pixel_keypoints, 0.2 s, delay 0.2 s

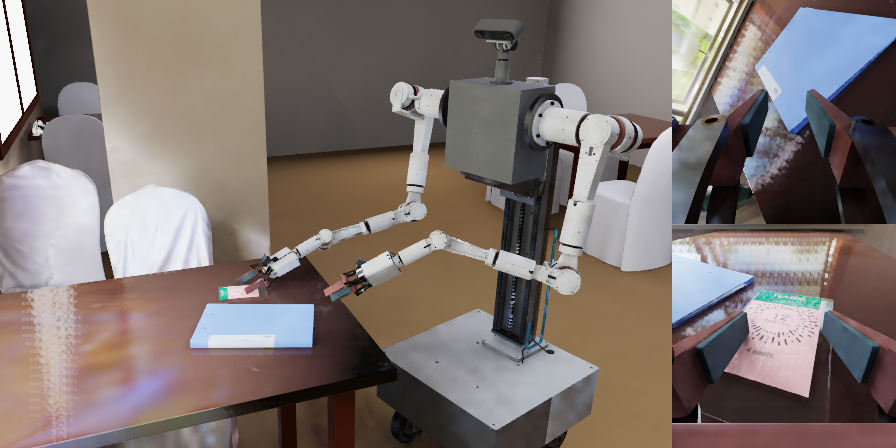R -295 197 1935, -82 49 -29, -47 -30 83, 65. L -9 189 1644, -87 46 16, 37 41 83, 34. Base. Camera 864, 0 -94 -34

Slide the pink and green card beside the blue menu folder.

R440564497411602495402585500 L536574500499608498494600502 B500500500
